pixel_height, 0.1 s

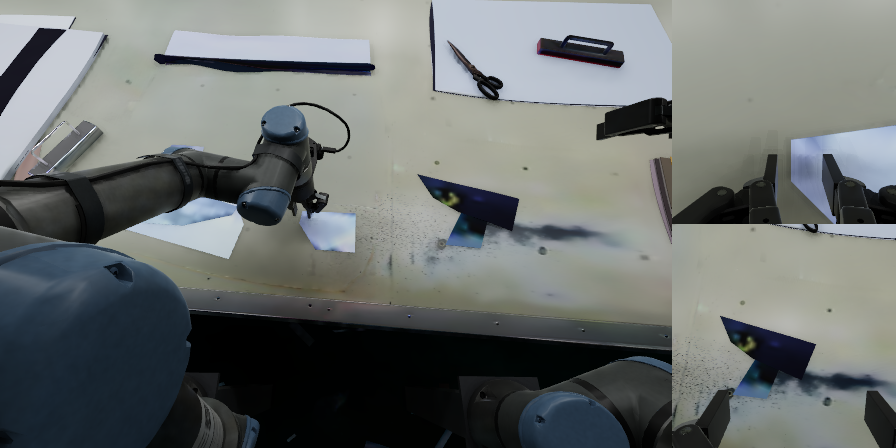R 396 347 299, 3 88 47, 100 -3 0, 88. L -88 728 378, 0 100 0, 98 0 -18, 32. Camera 757, -1 90 43, 100 1 0

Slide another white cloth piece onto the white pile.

L302212028500499500499
